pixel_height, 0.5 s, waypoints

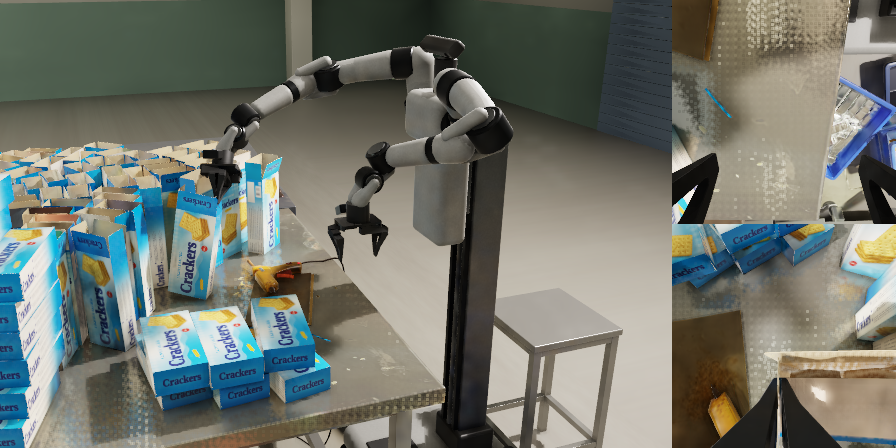R -313 587 1794, -7 76 -65, -99 2 14, 2. L 54 677 1636, 1 100 0, 94 -1 34, 89. Camera 871, 0 34 94, 100 0 0

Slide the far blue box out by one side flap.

R218193294499456502499 L358254194500500500499
